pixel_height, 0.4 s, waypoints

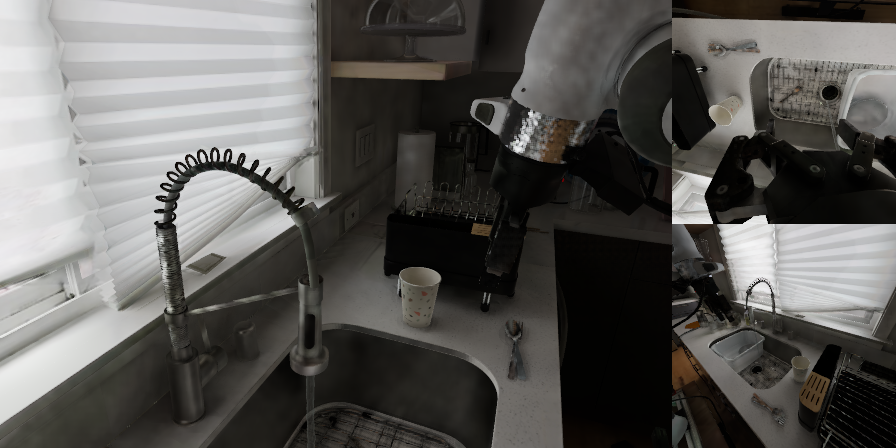R 203 258 527, -10 96 25, -37 20 -91, 81. Camera 557, 0 36 93, 100 0 0

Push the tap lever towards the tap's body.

R389267255490511513439
